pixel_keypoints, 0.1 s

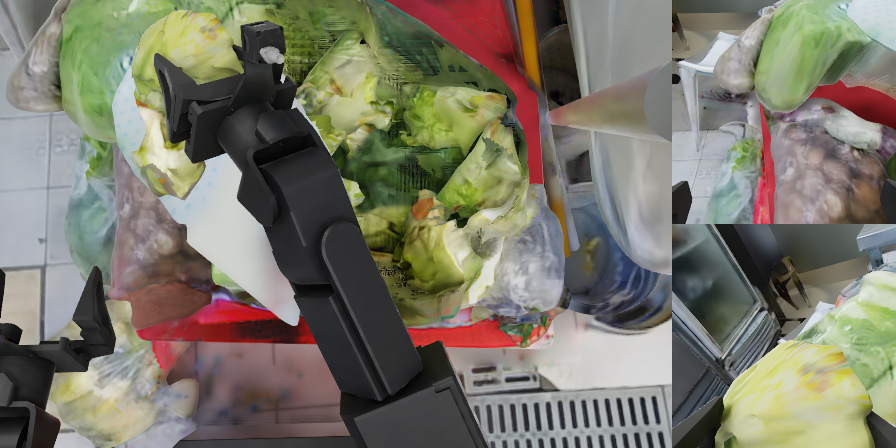R -134 -156 540, -59 -74 33, 76 -36 54, 64. L -304 59 601, -2 -85 53, 100 -2 1, 99. Camera 907, 1 -20 -98

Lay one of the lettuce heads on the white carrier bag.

R427388502300277483412238519
